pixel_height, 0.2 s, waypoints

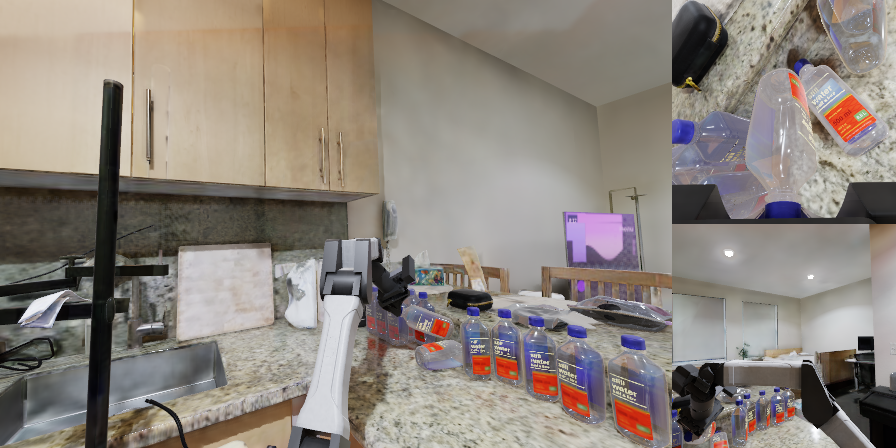R 185 226 863, 67 69 26, -24 54 -81, 26. Camera 376, 0 -6 100, 100 3 0

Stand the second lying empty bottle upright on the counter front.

R394298197515506529474
